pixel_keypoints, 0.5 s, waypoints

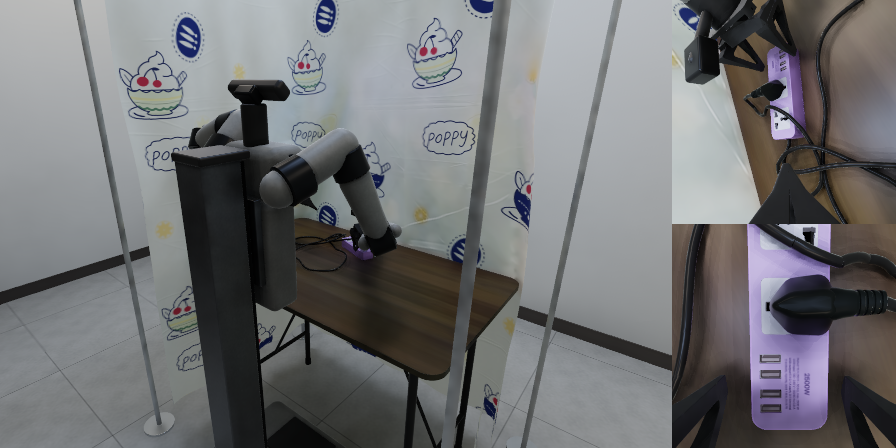R 102 81 1481, -19 75 63, 88 -15 45, 71. L -79 -60 1528, 75 65 -6, -66 75 -7, 0. Camera 628, 0 -94 -34

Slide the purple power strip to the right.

R534503511515543509538536512 L456446500
